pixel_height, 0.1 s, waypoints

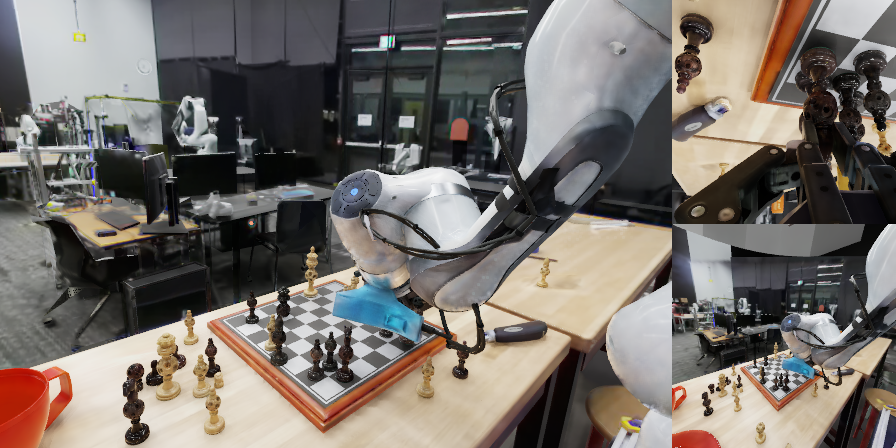R 149 315 631, 37 73 58, -85 1 53, 14. Camera 419, 1 25 97, 100 -4 0

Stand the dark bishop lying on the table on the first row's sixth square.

R404308099499501501486
